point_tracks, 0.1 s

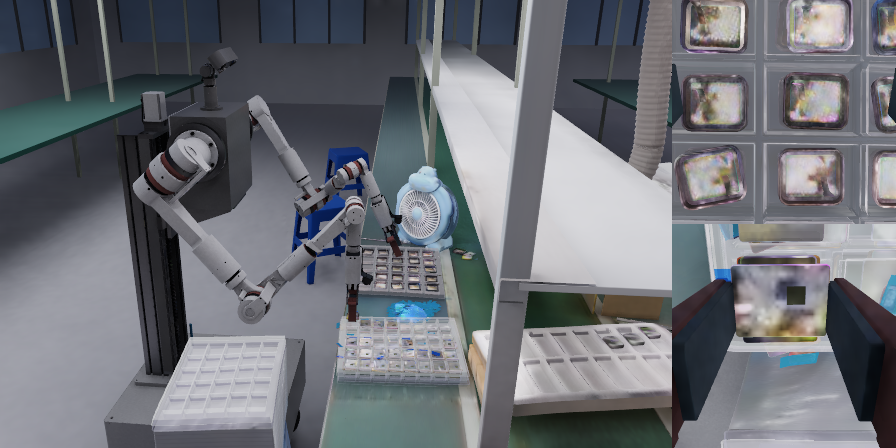R 46 247 1682, 0 94 35, -6 35 -93, 36. L 209 90 2007, 40 87 27, -10 34 -94, 78. Camera 866, 0 -94 -34
0: (353.0, 273.8, 1.640)
1: (352.8, 308.1, 1.709)
2: (352.1, 317.9, 1.656)
10: (385.3, 219.3, 1.974)
11: (399.1, 256.7, 1.961)
12: (399.1, 245.5, 2.053)

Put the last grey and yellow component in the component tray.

0: (353.0, 275.7, 1.643)
1: (352.4, 310.8, 1.706)
2: (351.8, 318.9, 1.663)
10: (385.2, 219.4, 1.974)
11: (399.1, 256.8, 1.961)
12: (399.0, 245.6, 2.053)
